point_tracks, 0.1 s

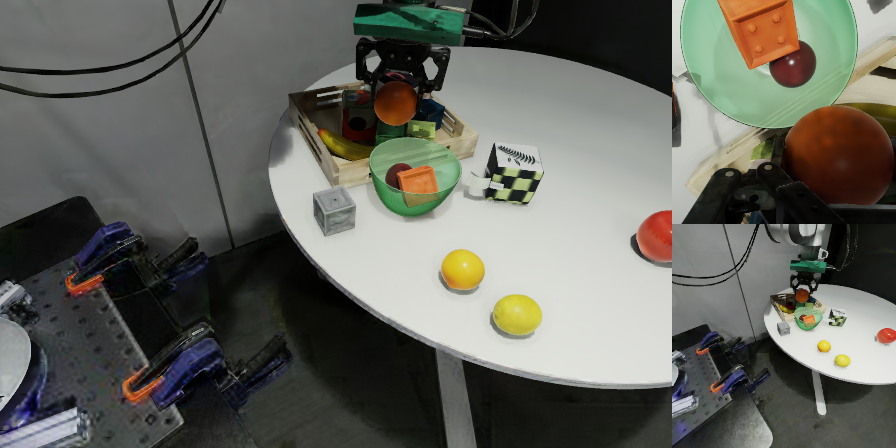R 100 -200 707, -2 70 71, -97 -19 17, 72. Camera 511, 1 -70 -71
0: (405.3, 31.6, 0.621)
1: (423.3, 109.0, 0.699)
2: (368.8, 101.1, 0.714)

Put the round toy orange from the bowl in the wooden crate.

0: (387.6, 27.7, 0.644)
1: (394.5, 103.1, 0.721)
2: (366.9, 95.4, 0.738)
